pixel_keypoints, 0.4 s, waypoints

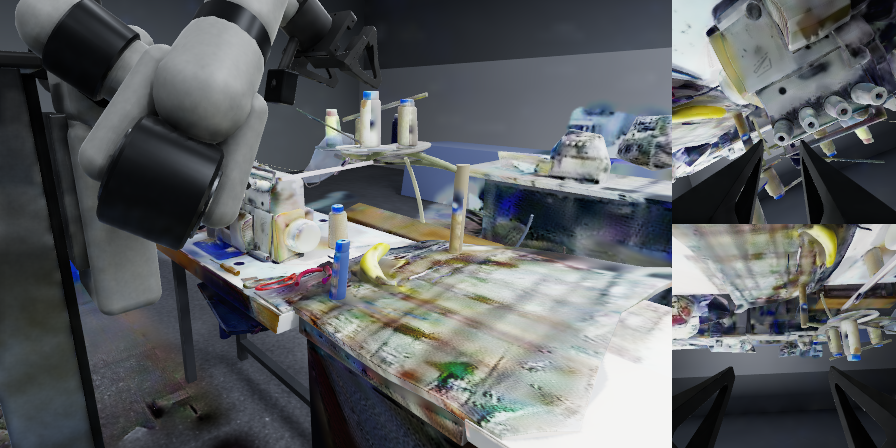R 24 -210 621, 58 45 68, -65 -24 72, 89. L -218 -102 1007, 60 36 71, -39 -64 66, 34. Camera 388, 0 -96 -28

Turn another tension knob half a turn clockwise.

L363398514401440503415433495
